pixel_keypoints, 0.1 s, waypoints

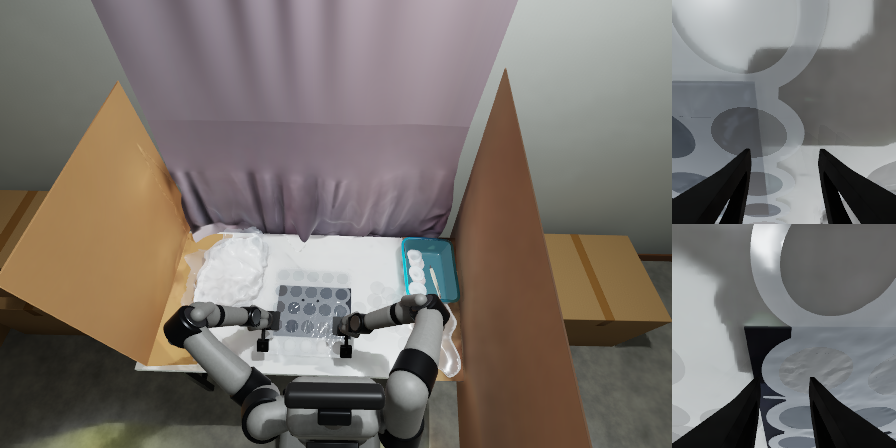R 36 401 1382, -2 33 94, -100 -4 -1, 33. L -258 378 1384, -2 32 95, -100 -4 0, 46. Camera 1387, 2 -56 -83

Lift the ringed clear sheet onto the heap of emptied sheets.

R512651505518654504502654505 L429643505427647504440648504
